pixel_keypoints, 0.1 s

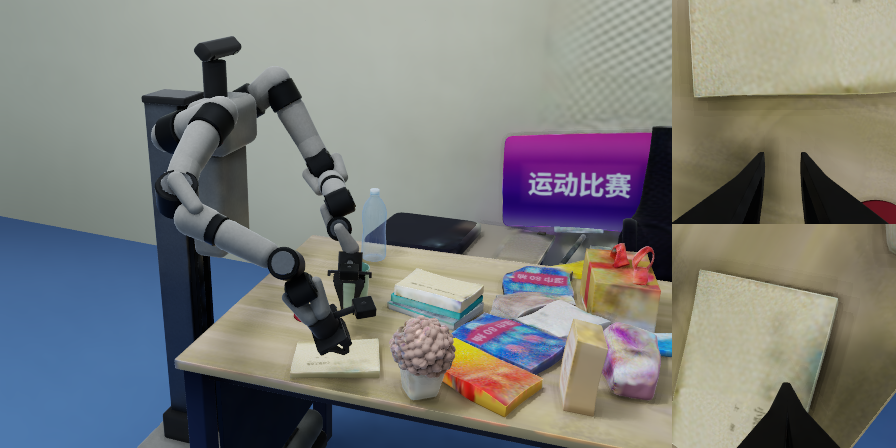R 17 267 1553, 41 64 65, 25 61 -75, 0. L 28 200 1718, -5 100 -4, -100 -5 4, 22. Camera 847, 0 -94 -34

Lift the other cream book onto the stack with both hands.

R474652484499692485500703485 L499560487488638489509638490
